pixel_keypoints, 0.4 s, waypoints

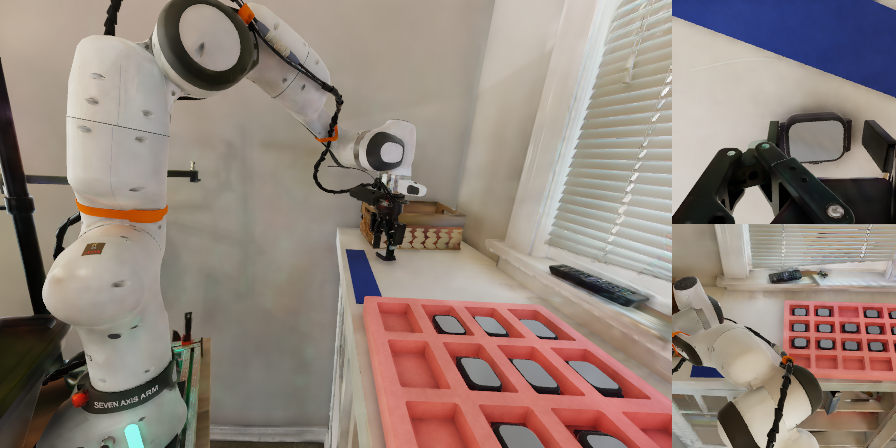R 133 76 765, -10 96 26, -37 -28 89, 68. Camera 286, 7 -96 -26

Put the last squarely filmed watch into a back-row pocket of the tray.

R554481503560551499541533507
